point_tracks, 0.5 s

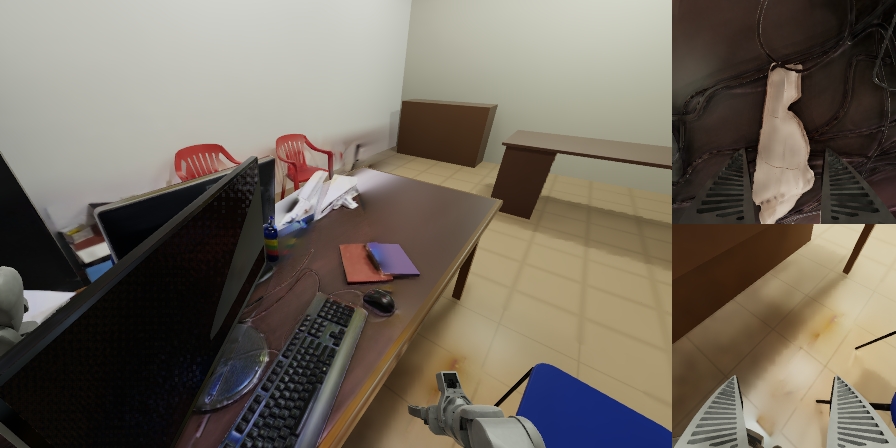R 275 526 771, 3 47 88, 100 -2 -2, 119. L -517 407 588, -8 78 62, -86 26 -43, 97. Base. Camera 670, 0 -86 -50
0: (446.5, 415.0, 0.665)
1: (408.2, 409.1, 0.772)
2: (457.3, 408.7, 0.769)
10: (68.2, 389.5, 0.513)
11: (62.7, 427.0, 0.563)
12: (129.8, 397.0, 0.613)
base: (0.000, 0.000, 0.000)

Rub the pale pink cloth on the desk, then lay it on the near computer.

0: (446.5, 415.0, 0.665)
1: (408.2, 409.1, 0.772)
2: (457.3, 408.6, 0.769)
10: (69.2, 391.3, 0.515)
11: (63.6, 428.5, 0.565)
12: (130.4, 398.5, 0.616)
